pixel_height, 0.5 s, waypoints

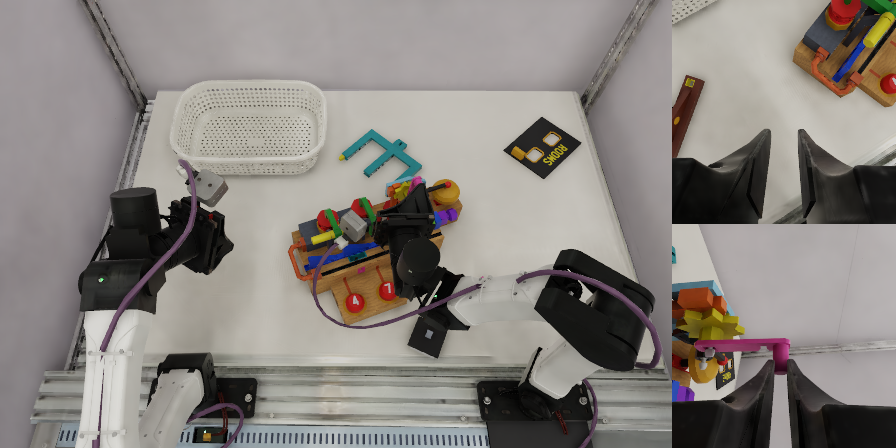R 141 748 503, -6 -3 100, 9 -100 -2, 12. L -195 724 392, 46 58 68, 85 -5 -53, 23. Camera 958, -1 86 50, 100 1 0

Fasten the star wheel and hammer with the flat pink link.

R426190210489495528488 L223240234500500500501
